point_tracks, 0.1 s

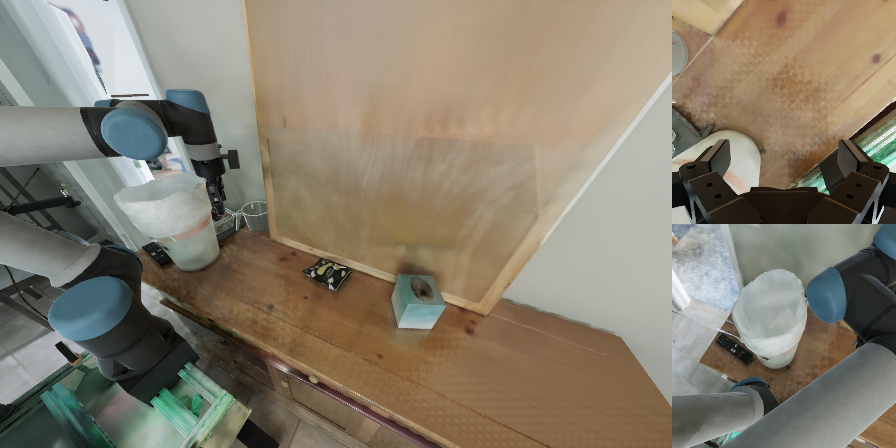R -358 -57 628, -6 81 59, 38 56 -73, 85. Camera 639, 5 -81 -58
0: (210.2, 168.8, 0.558)
1: (222.7, 198.0, 0.667)
2: (221.6, 214.6, 0.590)

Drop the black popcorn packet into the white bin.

0: (231.8, 182.1, 0.568)
1: (240.3, 208.4, 0.677)
2: (245.4, 225.5, 0.605)
